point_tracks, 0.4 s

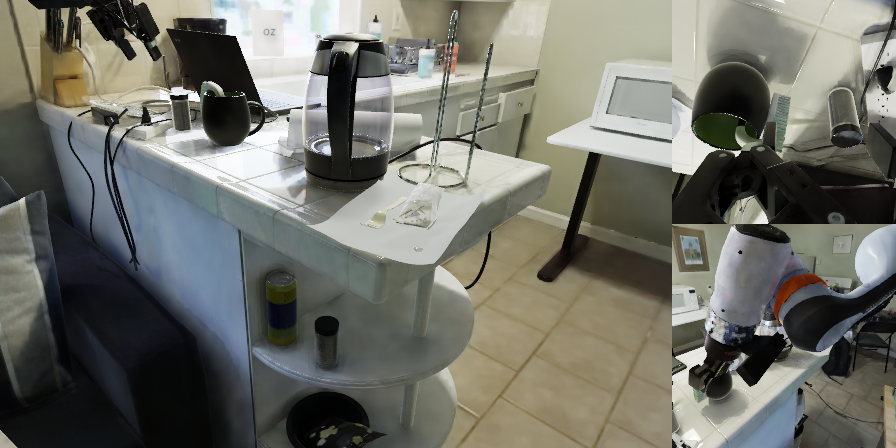R -384 -336 886, 24 62 74, -89 -17 43, 68. Camera 281, 3 -90 -43
0: (106.8, -4.8, 0.797)
1: (159.8, 56.0, 0.868)
2: (129.0, 55.5, 0.905)

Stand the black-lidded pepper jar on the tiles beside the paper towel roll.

0: (126.0, 24.7, 0.901)
1: (173.5, 73.9, 0.983)
2: (144.3, 70.8, 1.017)
